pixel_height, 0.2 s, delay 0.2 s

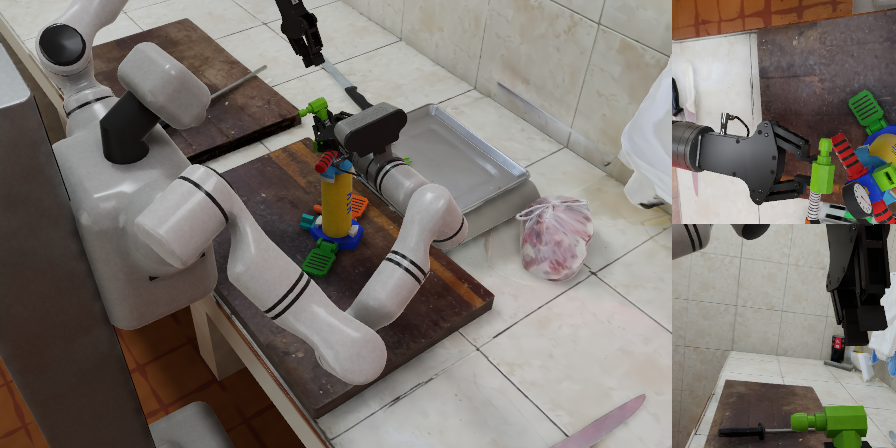R -18 659 959, -48 12 87, 85 -16 50, 17. L -37 574 1008, 39 86 -34, -47 50 73, 29. Camera 1010, 0 68 73, 100 0 0

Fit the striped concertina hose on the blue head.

R325120350500500501487 L311072421510508504501
